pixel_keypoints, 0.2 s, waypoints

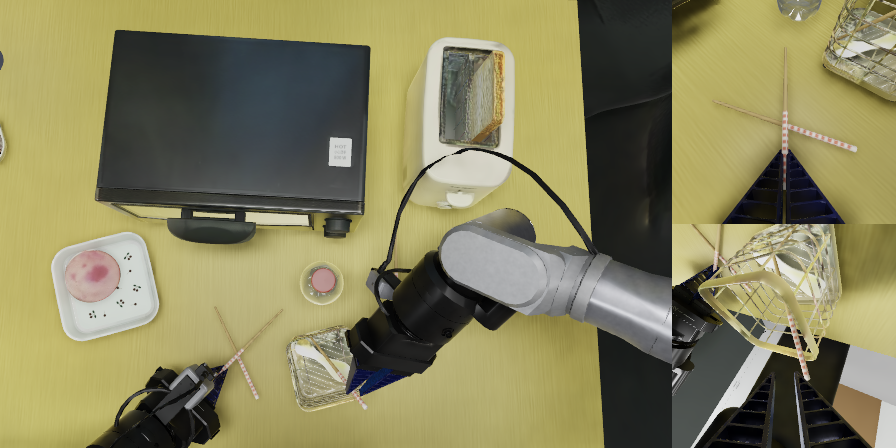R 28 222 714, -50 65 57, 85 26 46, 21. L -180 232 828, 45 -36 82, 73 68 -11, 5. Camera 872, 4 -15 -99

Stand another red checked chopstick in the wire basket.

R578668480511736480539741484 L332795490391726492382713491
